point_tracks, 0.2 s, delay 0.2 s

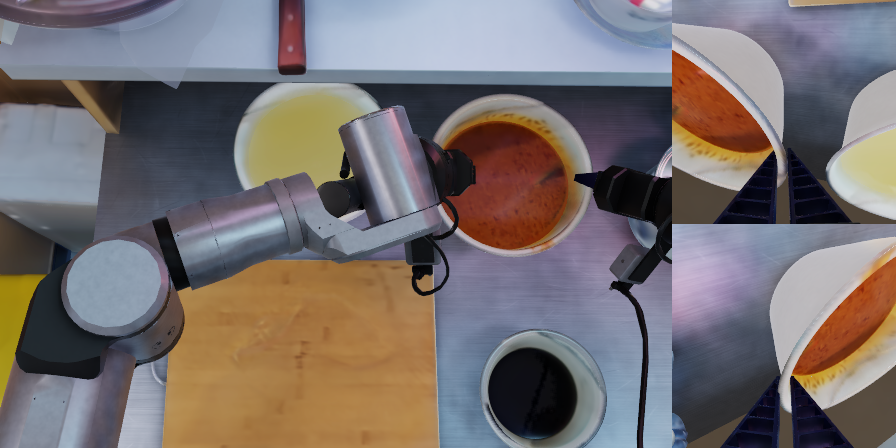R 332 -58 884, -36 -17 92, -90 -18 -39, 12. L 127 -73 885, 27 -7 96, -96 1 27, 12. Camera 973, 0 -26 -97
0: (656.1, 191.6, 0.774)
1: (592.6, 183.2, 0.890)
2: (574.6, 178.4, 0.878)
10: (417.5, 168.4, 0.770)
11: (418.9, 170.1, 0.890)
12: (442.6, 169.2, 0.881)

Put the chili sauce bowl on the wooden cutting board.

0: (644.2, 228.1, 0.752)
1: (575.8, 215.0, 0.865)
2: (564.1, 212.7, 0.857)
10: (400.8, 212.6, 0.746)
11: (407.6, 208.4, 0.864)
12: (422.9, 207.8, 0.859)
